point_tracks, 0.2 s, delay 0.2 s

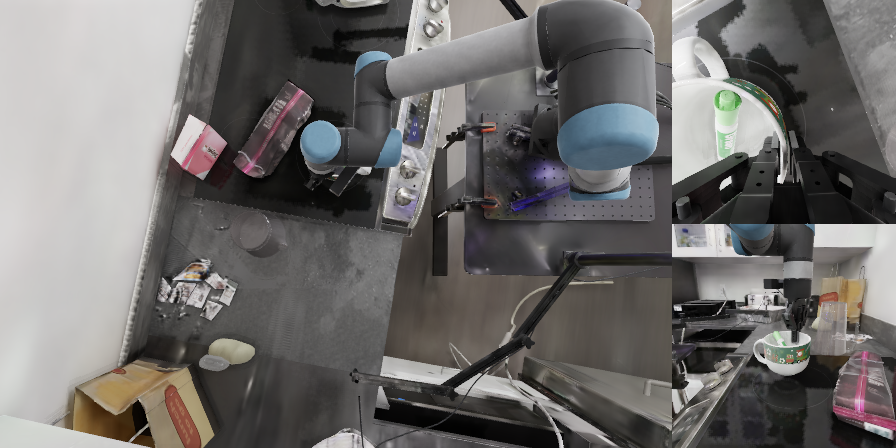R -30 -130 1098, 0 9 100, -59 80 -7, 6. Camera 1186, 0 -9 -100
0: (322.7, 161.6, 0.979)
1: (327.3, 168.6, 1.099)
2: (321.2, 176.7, 1.097)

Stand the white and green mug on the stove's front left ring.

0: (321.9, 161.0, 0.981)
1: (325.6, 168.7, 1.101)
2: (321.3, 175.2, 1.099)
